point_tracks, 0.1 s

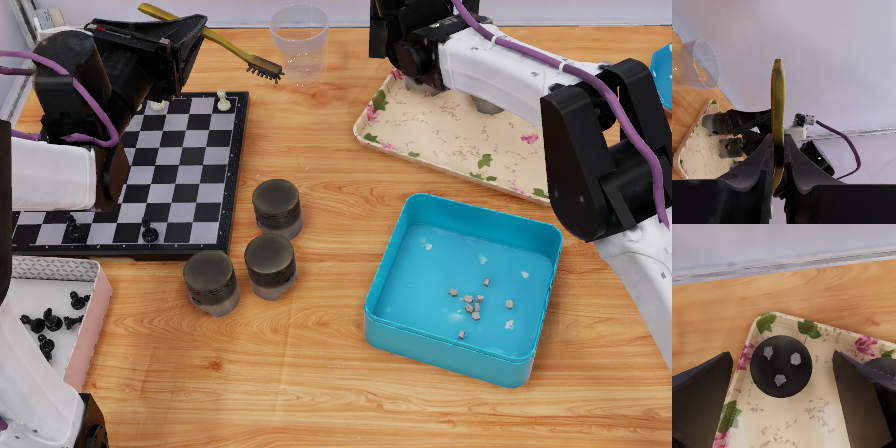R 122 -250 1058, 20 -45 87, 98 11 -17, 82. L -160 -219 874, 26 -77 58, 10 -58 -81, 7. Camera 765, -5 -62 -78
0: (416.4, 62.0, 0.953)
1: (389.1, 35.1, 1.067)
2: (465.1, 40.3, 1.049)
10: (148.0, 99.3, 0.804)
11: (190.8, 16.6, 0.863)
12: (192.0, 35.6, 0.885)

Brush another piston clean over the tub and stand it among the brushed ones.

0: (416.3, 63.4, 0.954)
1: (390.2, 35.6, 1.067)
2: (466.3, 41.5, 1.048)
10: (148.1, 99.2, 0.804)
11: (190.9, 18.9, 0.866)
12: (191.9, 33.1, 0.882)
